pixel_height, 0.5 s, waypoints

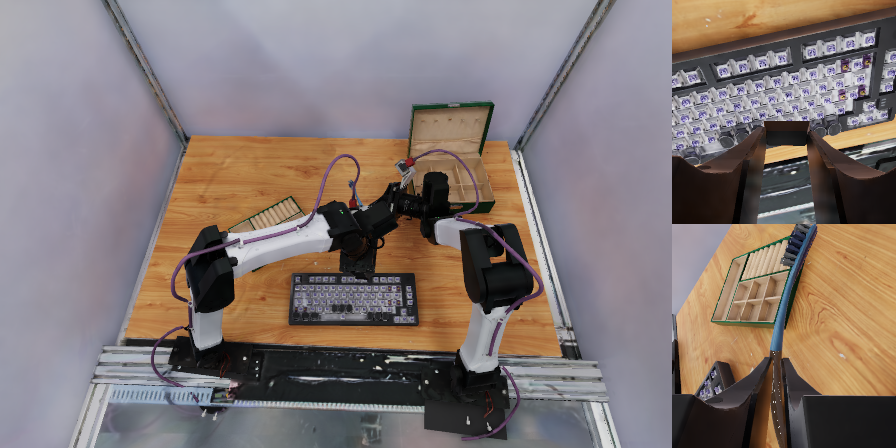R 64 837 545, -89 19 41, 43 67 61, 9. L 41 831 360, 19 95 23, 97 -16 -17, 30. Camera 954, -2 86 51, 100 3 0

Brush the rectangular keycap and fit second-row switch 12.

R388217088511500468491 L384289098508485506470
